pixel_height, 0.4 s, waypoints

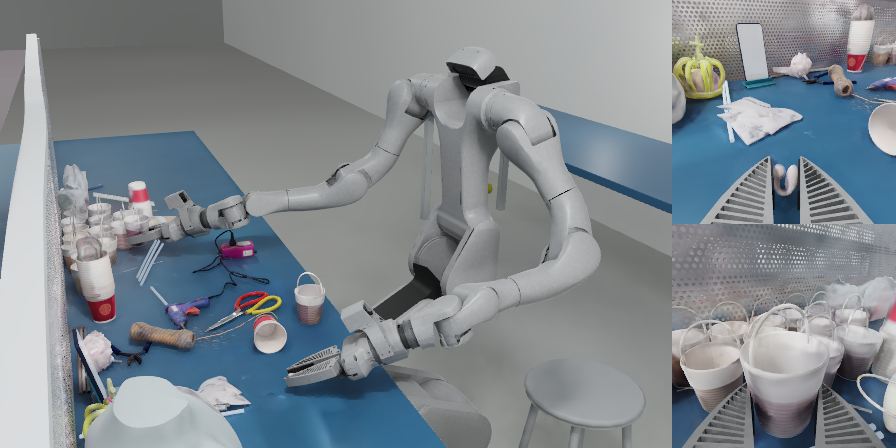R -586 759 1971, -90 33 29, 30 0 95, 66. L -85 781 1247, -90 42 8, 9 0 100, 26. Base. Camera 818, 0 34 94, 100 0 0

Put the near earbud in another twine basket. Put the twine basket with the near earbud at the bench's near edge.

R148231088501490504497 L293363061497502500497 B500500500
